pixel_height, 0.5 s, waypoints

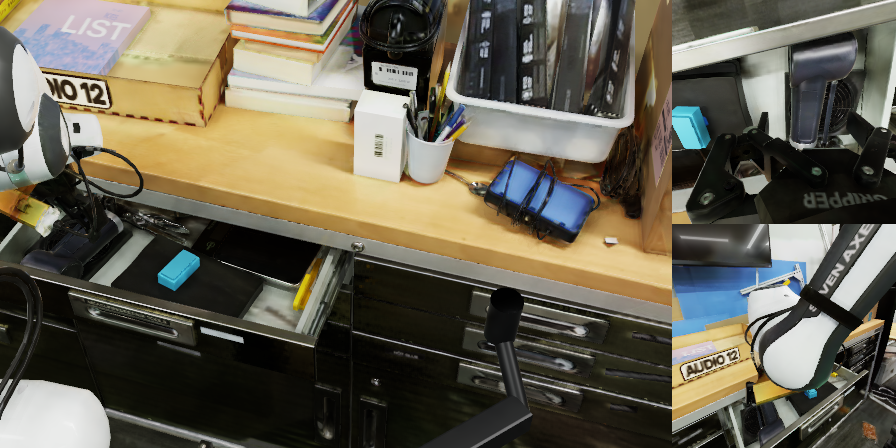R -407 918 915, 2 99 11, -87 -3 49, 84. Camera 1204, 0 70 71, 100 0 0

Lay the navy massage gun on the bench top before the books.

R066230275497502497499
